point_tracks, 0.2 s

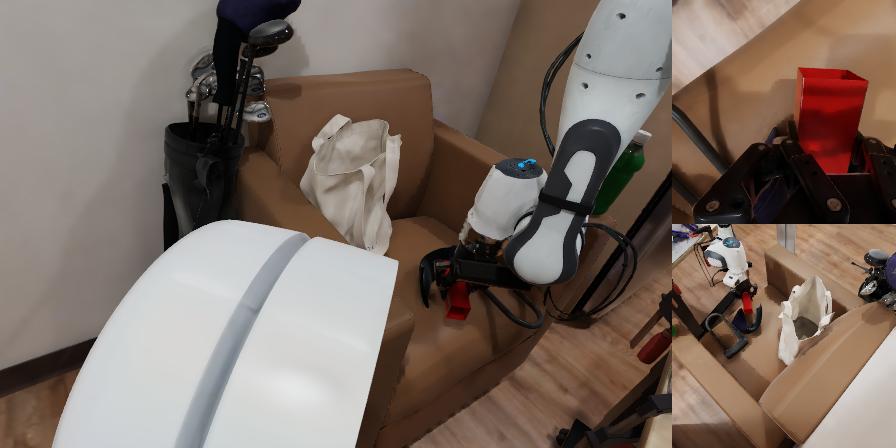R 266 156 856, -10 73 68, -99 -11 -3, 44. Camera 482, 9 -79 -60
0: (473.1, 257.7, 0.775)
1: (468.6, 295.0, 0.857)
2: (440.6, 292.0, 0.855)

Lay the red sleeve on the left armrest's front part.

0: (472.3, 258.4, 0.778)
1: (467.4, 295.4, 0.860)
2: (439.9, 292.6, 0.858)
